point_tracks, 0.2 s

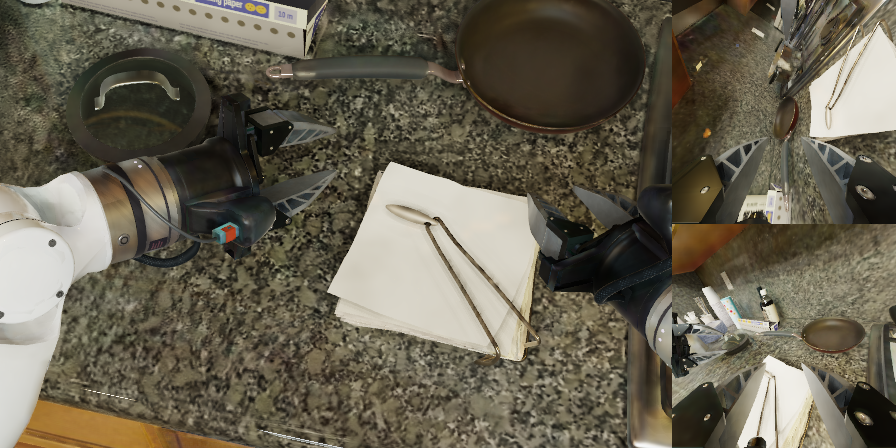R 189 -23 873, -41 -53 74, 91 -16 39, 43. L -10 -62 916, 81 -28 51, -4 85 52, 39. Camera 920, 0 -51 -86
0: (649.4, 278.3, 0.784)
1: (528.1, 202.9, 0.861)
2: (589.4, 191.7, 0.885)
10: (205.3, 189.6, 0.854)
11: (323.2, 183.5, 0.931)
12: (325.2, 124.5, 0.900)

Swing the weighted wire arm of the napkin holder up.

0: (619.5, 275.6, 0.784)
1: (504.1, 223.1, 0.877)
2: (567.1, 215.4, 0.898)
10: (197.8, 203.0, 0.856)
11: (314.4, 198.4, 0.934)
12: (323.1, 145.3, 0.900)
